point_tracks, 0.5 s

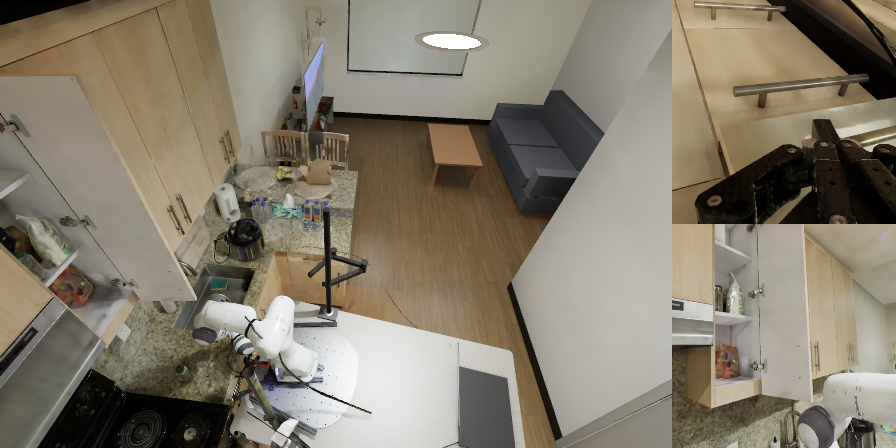R -538 884 1865, -39 87 30, 5 35 -94, 0. Camera 1858, 0 -72 -69
0: (249.9, 360.6, 1.829)
1: (243.9, 374.4, 1.875)
2: (243.1, 377.2, 1.856)

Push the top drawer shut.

0: (244.4, 361.0, 1.841)
1: (236.9, 373.9, 1.887)
2: (236.2, 376.7, 1.868)
